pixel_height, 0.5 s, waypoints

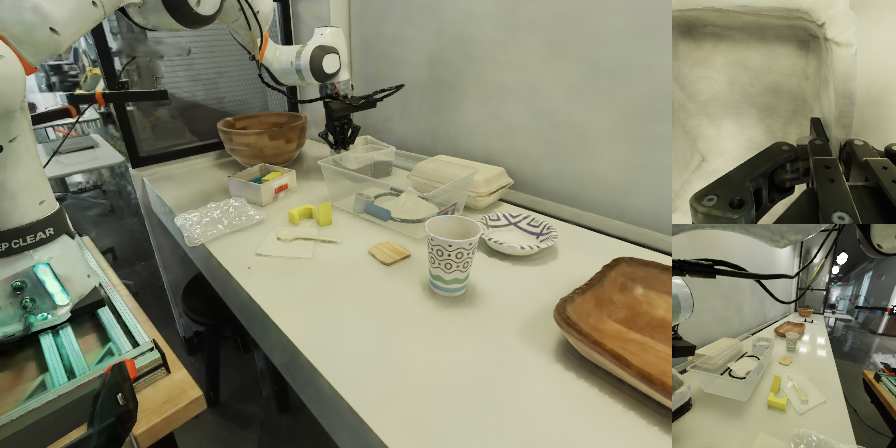R 2 343 1123, 7 100 2, -90 7 -43, 9. Camera 407, -2 45 89, 100 5 0

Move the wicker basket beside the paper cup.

R341153073502501499491
